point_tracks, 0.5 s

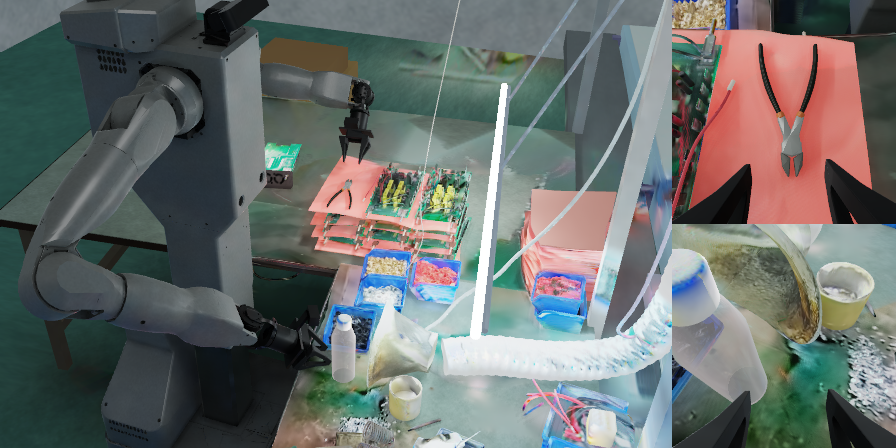R -27 298 1742, 82 37 43, 17 57 -80, 46. L 49 -199 2338, -17 97 -16, -97 -14 21, 45. Camera 1362, 0 -83 -56
0: (279.3, 338.4, 1.689)
1: (321.8, 344.3, 1.768)
2: (326.3, 364.8, 1.715)
10: (358.5, 122.3, 2.358)
11: (341.7, 158.2, 2.345)
12: (362.2, 160.6, 2.332)

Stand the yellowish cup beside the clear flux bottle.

0: (332.9, 351.1, 1.625)
1: (368.4, 364.5, 1.709)
2: (374.0, 383.3, 1.662)
10: (358.4, 122.3, 2.358)
11: (341.8, 158.2, 2.345)
12: (362.2, 160.6, 2.332)
